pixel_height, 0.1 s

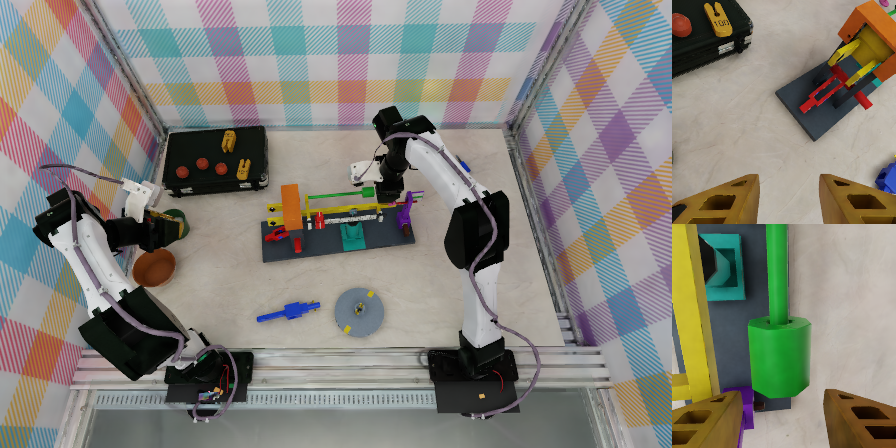R 102 820 573, -21 97 10, -14 -13 98, 41. L -357 721 418, 54 64 55, 82 -26 -51, 29. Camera 960, -1 87 50, 100 1 0

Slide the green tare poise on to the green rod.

R380190140500500500471 L175224239500500500501
